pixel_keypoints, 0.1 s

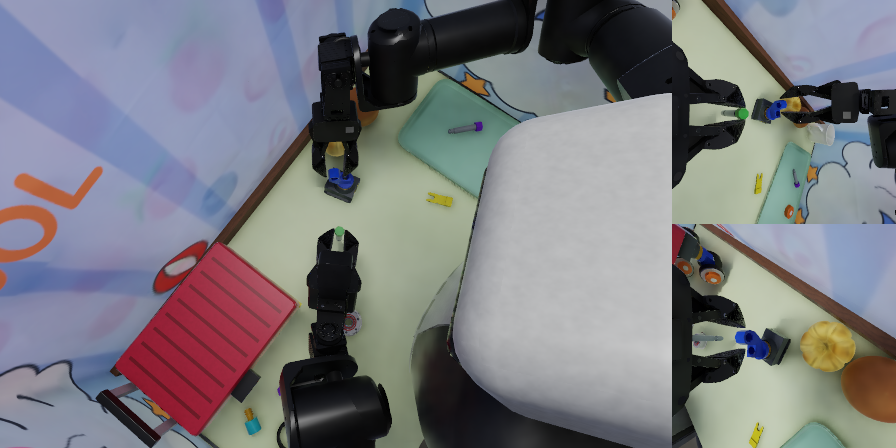R -2 -108 802, 0 54 84, 100 -6 4, 34. L 6 20 746, 8 -65 75, 99 10 -2, 18. Camera 871, 0 -21 -98

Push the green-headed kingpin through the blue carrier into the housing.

R504347467486417466516413473 L498586500509516500498514500
